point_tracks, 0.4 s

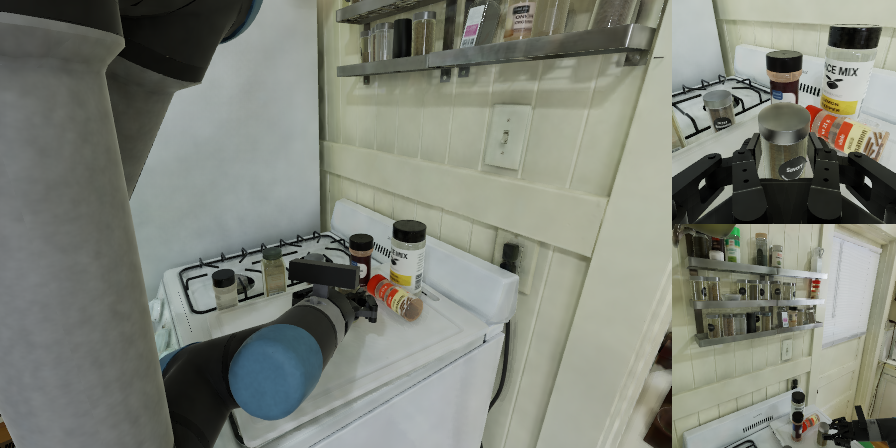R 17 121 576, 26 -5 96, 96 9 -26, 41. Camera 453, 0 -93 -36
0: (325.5, 315.6, 0.460)
1: (328.9, 290.9, 0.584)
2: (362.5, 296.1, 0.568)

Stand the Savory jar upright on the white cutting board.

0: (325.4, 316.1, 0.460)
1: (320.9, 290.2, 0.587)
2: (371.1, 298.0, 0.564)
